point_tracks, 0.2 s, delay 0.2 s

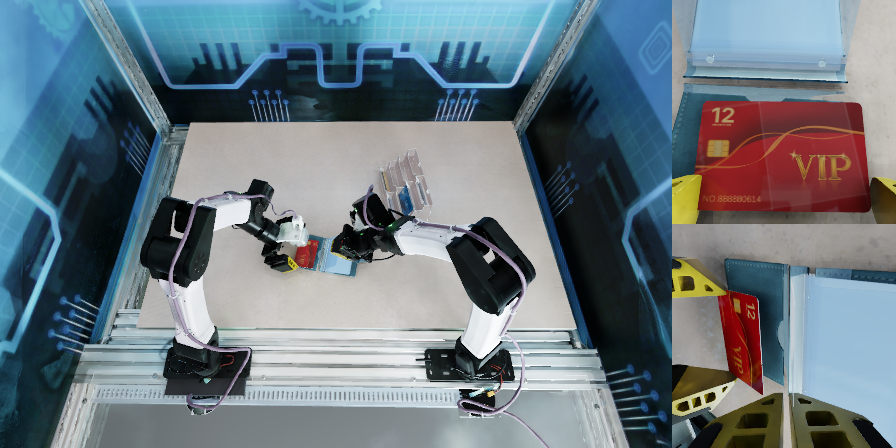R -1 73 998, -66 28 70, 74 44 52, 3. L -105 75 1033, 64 50 58, -17 83 -53, 84. Camera 953, -1 -50 -87
0: (368.4, 240.4, 0.914)
1: (332.4, 250.2, 0.992)
2: (338.8, 253.7, 1.004)
10: (264.2, 229.9, 0.963)
11: (293.1, 268.7, 1.005)
12: (301.6, 235.2, 1.060)

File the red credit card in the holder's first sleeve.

0: (368.5, 240.5, 0.914)
1: (332.8, 250.4, 0.993)
2: (338.5, 253.5, 1.003)
10: (266.8, 228.7, 0.971)
11: (296.0, 264.2, 1.022)
12: (303.0, 233.8, 1.068)
